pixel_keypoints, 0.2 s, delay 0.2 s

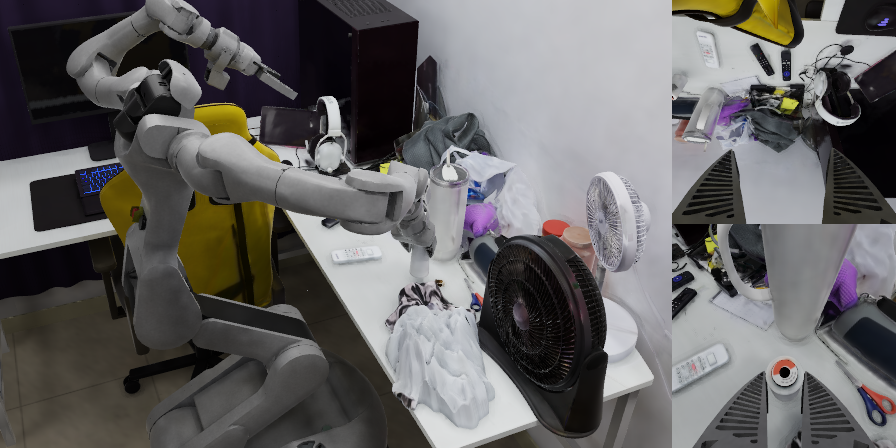R 214 66 1930, 21 41 89, 92 22 -32, 47. L -138 -369 2015, 71 35 61, -39 -52 76, 118. Camera 1252, 0 -83 -56

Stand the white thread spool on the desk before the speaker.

R579508500580533496589536504 L414262500440281499457308502
